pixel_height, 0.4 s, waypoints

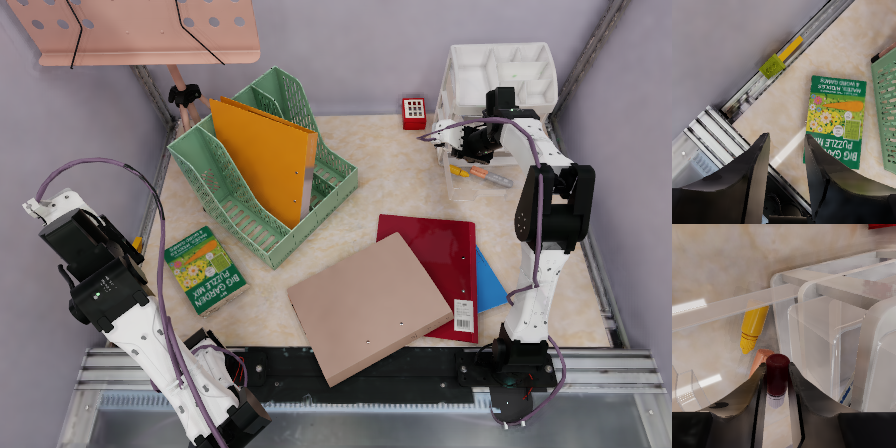R 308 851 682, -32 85 41, 18 -37 91, 20. L -424 650 313, -57 58 59, 72 0 70, 30. Camera 937, -4 87 50, 100 4 0

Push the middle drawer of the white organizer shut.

R468147105507500501485 L113257288500500500499
